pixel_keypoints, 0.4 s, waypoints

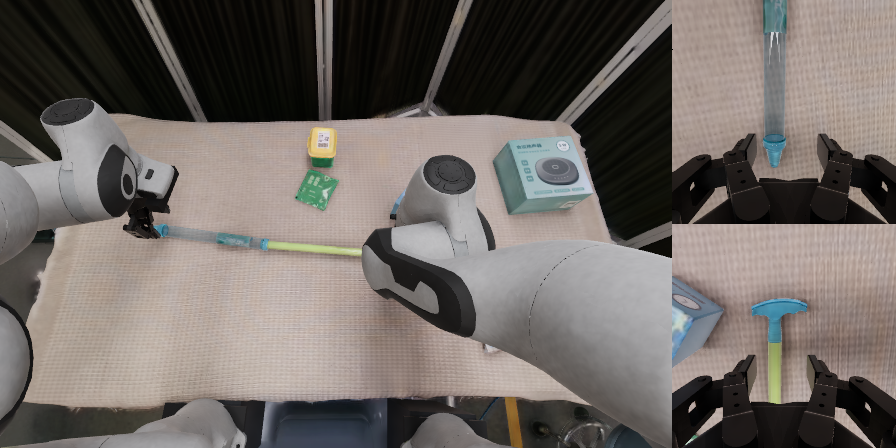R 145 52 787, -2 37 93, -7 93 -37, 46. L -394 -7 803, -4 47 88, -12 87 -47, 55. Camera 853, 1 -36 -93

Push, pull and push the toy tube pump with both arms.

R571503530560513524560550528 L300447532318511530329472525
